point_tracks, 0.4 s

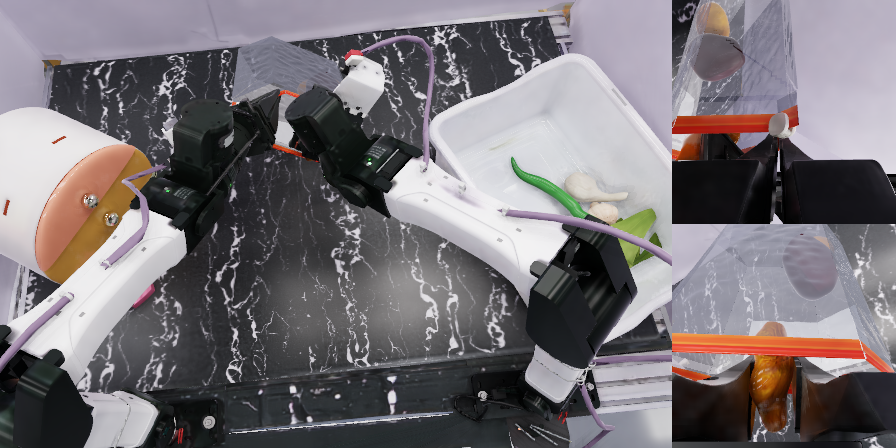R -38 -156 751, -18 -59 79, 89 23 38, 26. L -100 -188 696, 15 -71 69, -33 -69 -64, 1. Camera 825, -1 -35 -94
0: (324.2, 163.7, 0.657)
1: (299.0, 122.6, 0.742)
2: (324.9, 131.4, 0.760)
10: (246.2, 146.4, 0.614)
11: (265.5, 91.9, 0.689)
12: (271.7, 104.3, 0.703)

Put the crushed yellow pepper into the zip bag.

0: (322.2, 160.5, 0.663)
1: (303.5, 122.8, 0.753)
2: (314.8, 126.5, 0.761)
10: (246.3, 146.4, 0.614)
11: (265.9, 92.4, 0.690)
12: (271.6, 104.0, 0.703)
